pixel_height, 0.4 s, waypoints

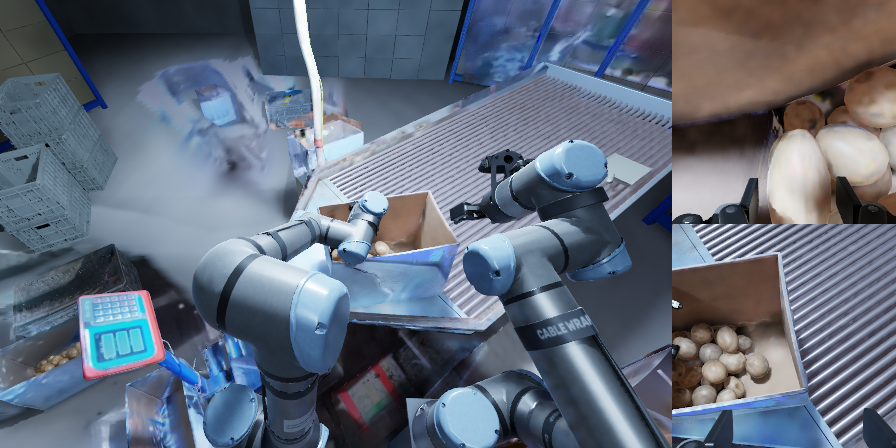R 328 523 483, -1 88 47, 100 1 0, 88. L 20 829 641, -25 93 26, 93 31 -22, 57. Camera 973, -1 74 67, 100 1 0

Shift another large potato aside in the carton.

L343248134500500500460
